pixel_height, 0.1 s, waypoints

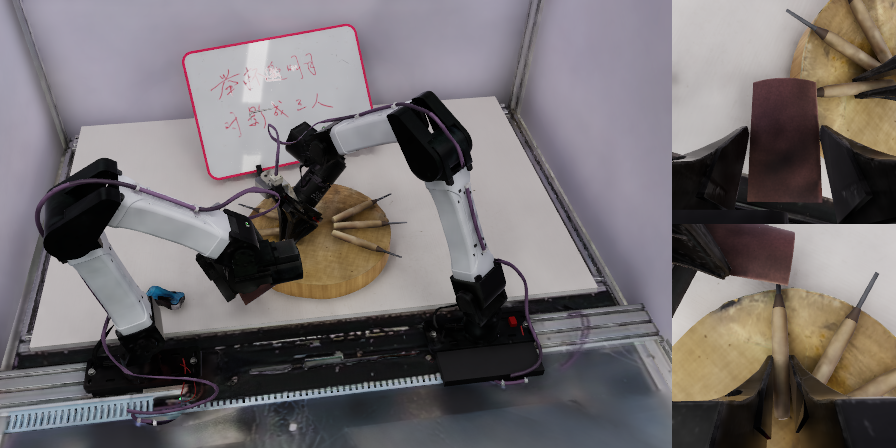R -102 977 974, -62 62 -49, -60 3 80, 15. L -171 959 875, -23 58 79, 82 -32 47, 66. Camera 1041, 0 69 72, 100 0 0

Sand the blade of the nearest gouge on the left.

R293251039501500487485 L240267086500498500480
